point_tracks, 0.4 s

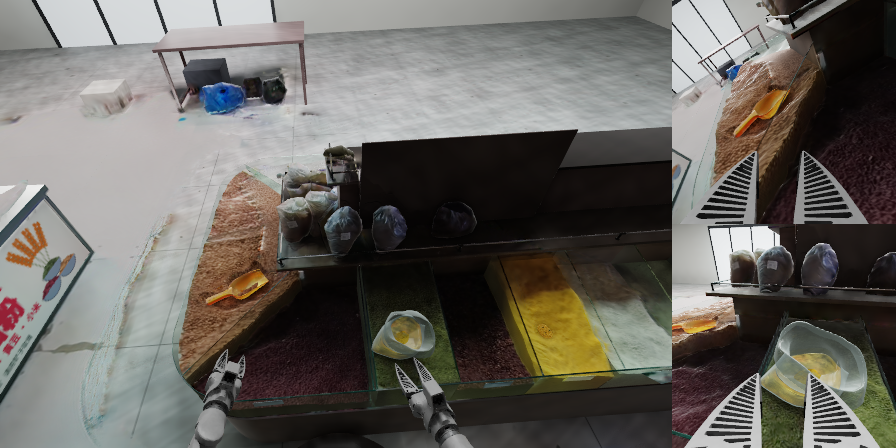R 228 458 1090, -25 -35 90, 96 -22 17, 54. L -351 457 1163, -9 -24 97, 90 40 18, 48. Camera 1379, -3 -70 -71
0: (424.9, 396.4, 0.981)
1: (396.3, 369.5, 1.083)
2: (417.4, 362.7, 1.096)
10: (225.8, 381.0, 1.047)
11: (243.1, 360.3, 1.169)
12: (224.3, 353.8, 1.157)

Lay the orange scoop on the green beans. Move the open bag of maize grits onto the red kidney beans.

0: (426.2, 389.3, 0.988)
1: (395.5, 366.4, 1.088)
2: (415.9, 357.4, 1.104)
10: (220.4, 359.7, 1.080)
11: (235.6, 345.3, 1.205)
12: (219.2, 334.9, 1.190)
